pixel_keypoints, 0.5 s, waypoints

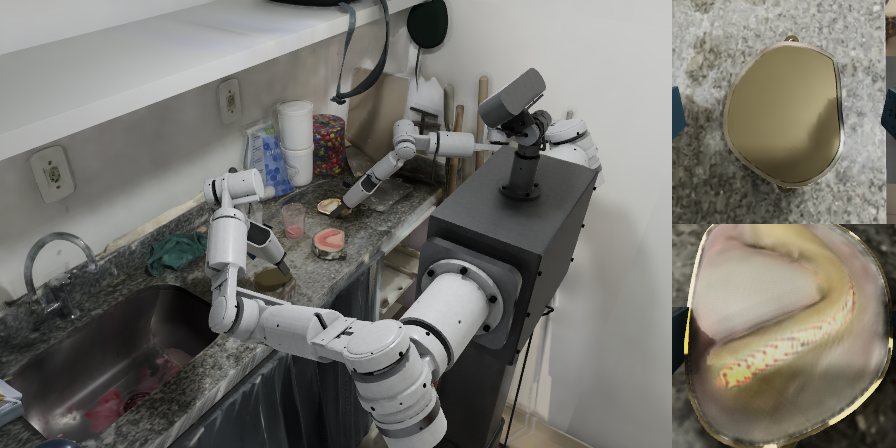R 14 -54 1718, -56 47 68, 46 -51 73, 88. L -165 94 1337, 24 49 84, 83 35 -44, 94. Camera 948, 0 -83 -56

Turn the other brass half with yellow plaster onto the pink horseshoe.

R523410417496458420498436405 L415521500451568500416543500
